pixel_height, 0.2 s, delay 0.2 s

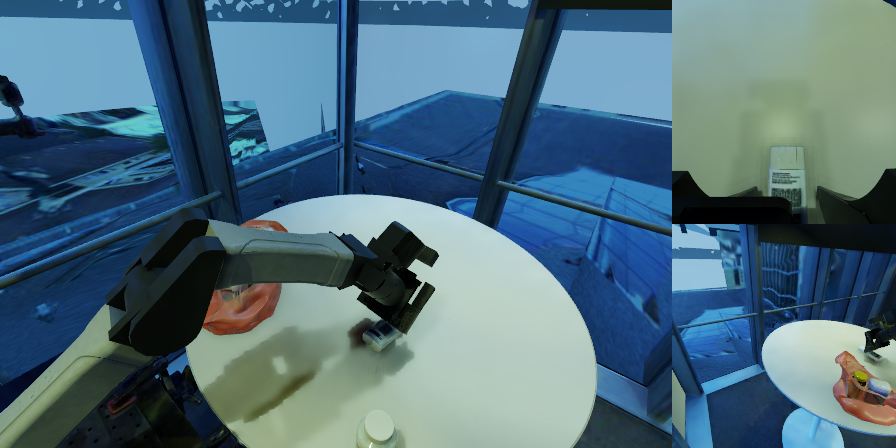R 133 519 460, 47 75 46, 70 -1 -72, 67. Camera 553, 2 54 84, 100 -4 0

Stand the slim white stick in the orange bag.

R391326018499503502499
